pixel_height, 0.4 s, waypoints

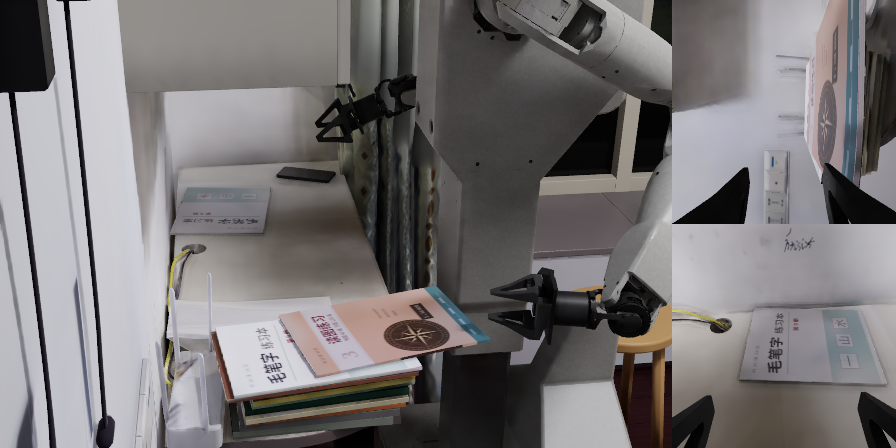R -33 705 2118, -91 41 -3, -4 0 100, 89. L 263 772 1416, -100 -1 9, -1 100 2, 45. Camera 924, 0 40 91, 100 0 0

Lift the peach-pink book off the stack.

R321130219500499501500 L493325116499500500501
